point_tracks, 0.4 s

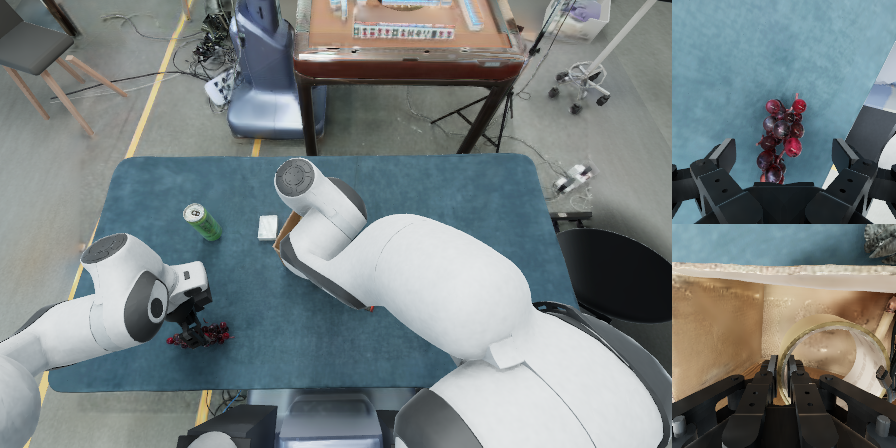R -43 -35 825, 8 13 99, -34 93 -10, 8. L -322 242 727, 13 63 77, 43 66 -62, 85. Camera 862, 0 -40 -91
0: (313.6, 202.4, 0.706)
1: (322.0, 206.5, 0.826)
2: (318.5, 216.0, 0.823)
10: (175.6, 303.2, 0.635)
11: (206.2, 344.1, 0.695)
12: (199.2, 306.5, 0.760)

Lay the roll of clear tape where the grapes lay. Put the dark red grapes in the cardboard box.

0: (313.6, 202.4, 0.706)
1: (321.6, 207.8, 0.826)
2: (319.0, 214.7, 0.824)
10: (176.3, 302.3, 0.637)
11: (206.7, 343.6, 0.695)
12: (200.1, 306.2, 0.761)
